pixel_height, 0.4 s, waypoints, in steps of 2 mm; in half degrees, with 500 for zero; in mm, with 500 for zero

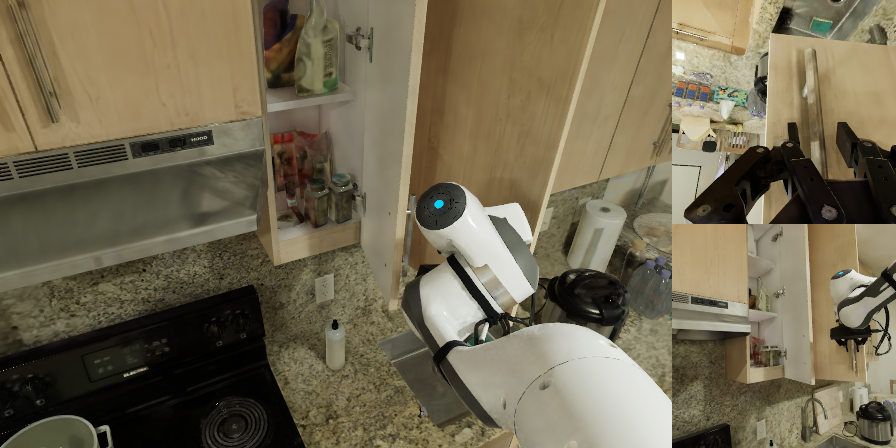R 296 546 680, 48 71 51, -73 1 68, 38. Camera 1282, 0 55 84, 100 0 0

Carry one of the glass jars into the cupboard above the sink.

R457266383510493491499
